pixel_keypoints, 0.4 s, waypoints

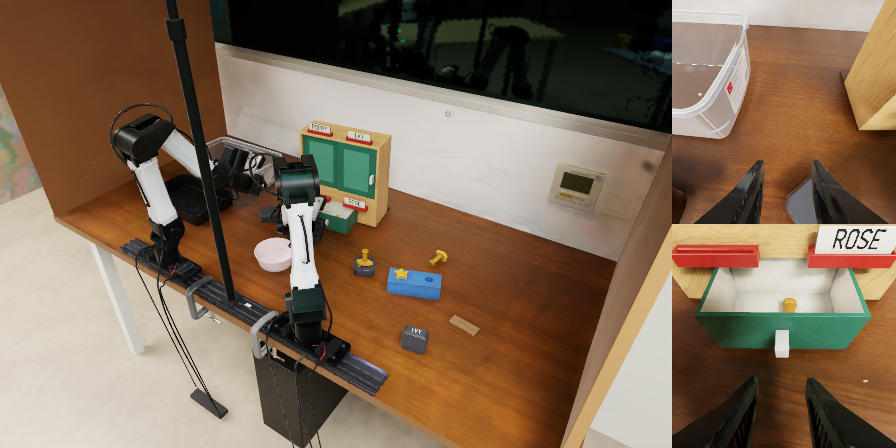R -54 8 1470, 37 2 93, 90 25 -37, 36. L -251 -129 1570, 38 2 93, 89 25 -37, 34. Camera 901, -1 -82 -57

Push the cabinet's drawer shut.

R470500519481499516494504519 L404436500432445499417439501
